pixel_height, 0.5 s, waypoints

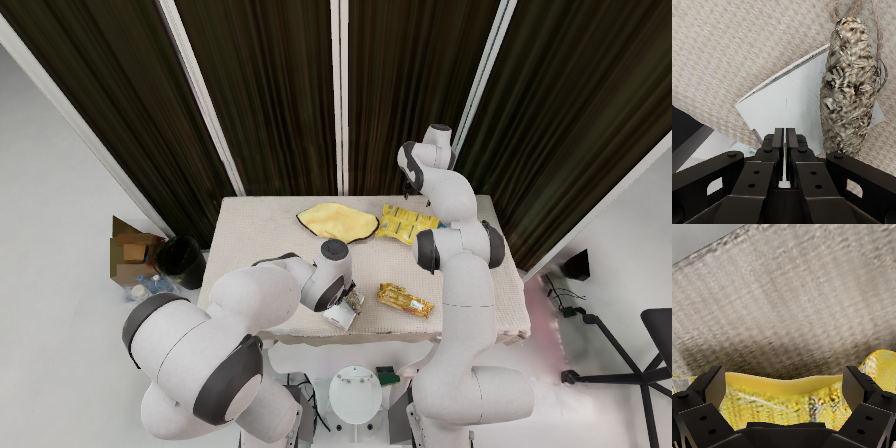R 302 1086 851, -10 98 -19, 90 0 -44, 80. L -21 1045 415, 0 100 0, 87 0 49, 2. Camera 1169, -2 82 56, 100 2 0

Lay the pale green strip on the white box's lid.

R417201084500500500499 L339309074500496500498
